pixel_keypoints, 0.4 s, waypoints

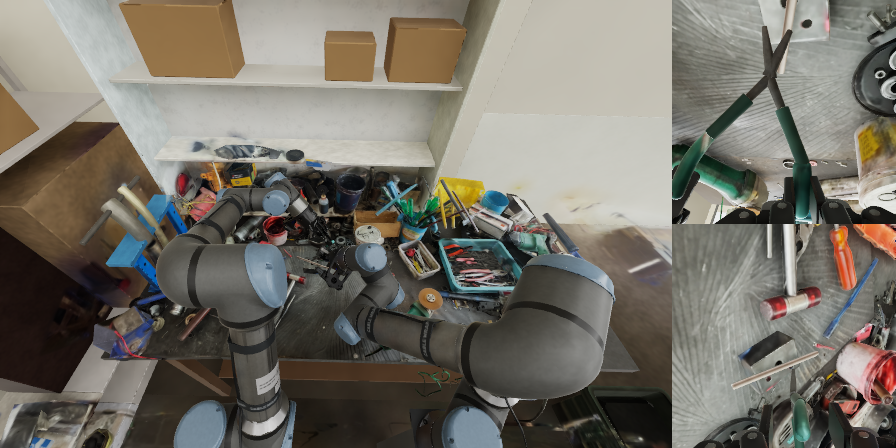R -41 135 964, -45 16 88, -73 -63 -26, 41. L -27 68 1033, 61 70 37, 23 -60 77, 14. Camera 985, 2 -67 -74

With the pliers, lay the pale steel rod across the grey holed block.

R506553477497564481482546478 L474492487494524483493528493
